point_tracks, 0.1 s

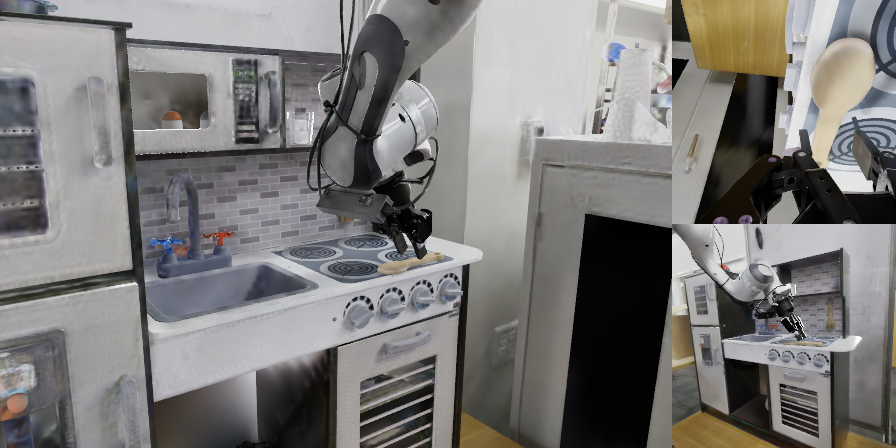R 133 44 950, 38 77 51, -66 -15 73, 41. Camera 273, 0 -98 -21
0: (388.7, 194.4, 0.890)
1: (424.9, 252.2, 0.928)
2: (398.3, 245.8, 0.973)

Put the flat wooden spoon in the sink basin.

0: (388.8, 199.1, 0.892)
1: (424.8, 256.7, 0.931)
2: (397.9, 249.8, 0.976)
